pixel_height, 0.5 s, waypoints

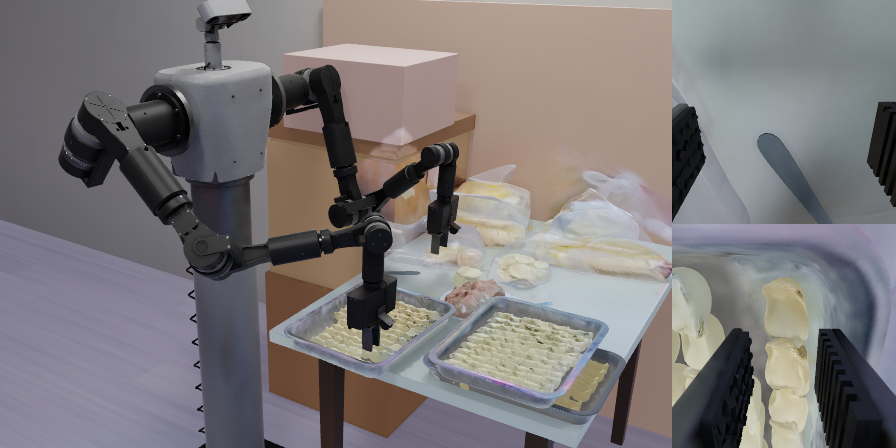R 79 831 1493, -1 100 0, -60 -1 -80, 23. L 301 804 2017, -5 100 1, -48 -2 -88, 60. Camera 912, 0 34 94, 100 0 0

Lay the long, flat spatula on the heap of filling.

R371343081500500500501 L432249093501486502477
